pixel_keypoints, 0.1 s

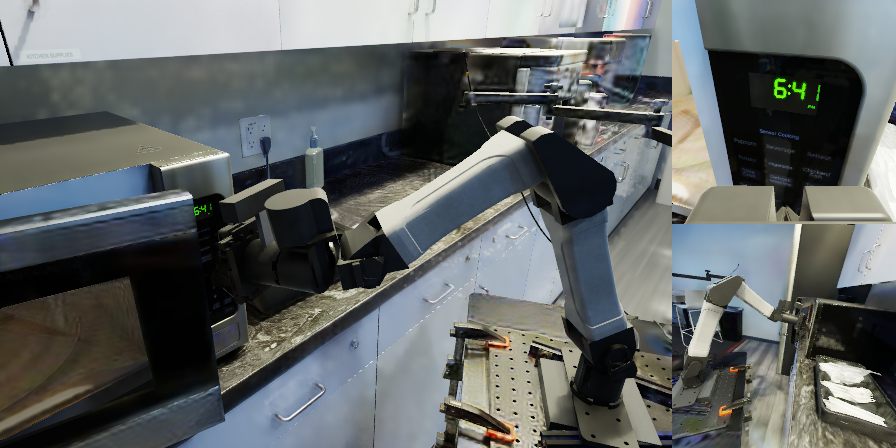R -172 83 642, -84 -7 53, 52 -37 77, 0. Camera 503, -1 -91 -41

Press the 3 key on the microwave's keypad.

R459601495388588494398578495
